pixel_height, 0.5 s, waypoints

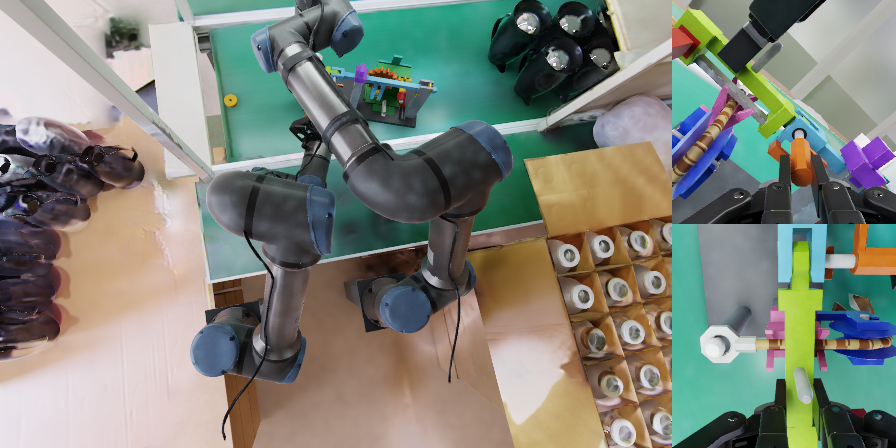R -17 823 589, -6 100 -2, -11 -2 -99, 18. L 59 839 507, 20 11 97, 70 -71 -7, 15. Camera 994, 8 99 15, 100 -8 0

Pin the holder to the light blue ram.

R306066171500500500482 L332094156500500500485
